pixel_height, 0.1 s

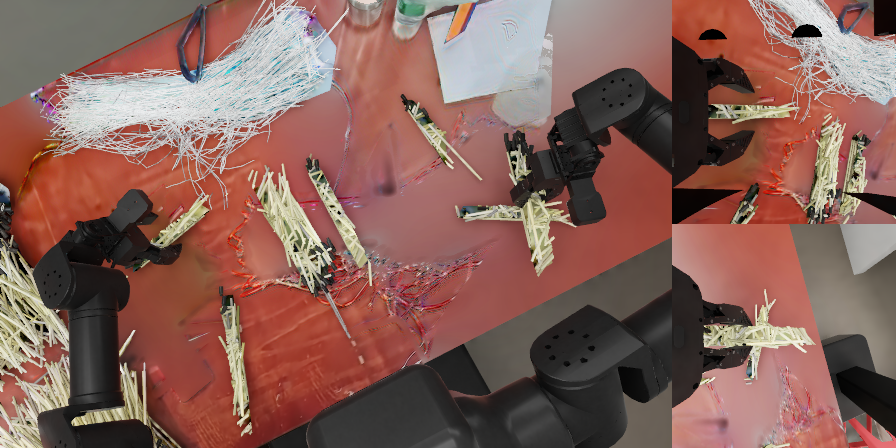R 390 1159 251, 4 99 -16, -98 1 -19, 36. L -364 1227 190, 26 94 23, 66 1 -76, 76. Camera 1264, 0 99 17, 100 0 0

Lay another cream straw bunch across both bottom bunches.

R502200102499517500464 L168236022499500500459
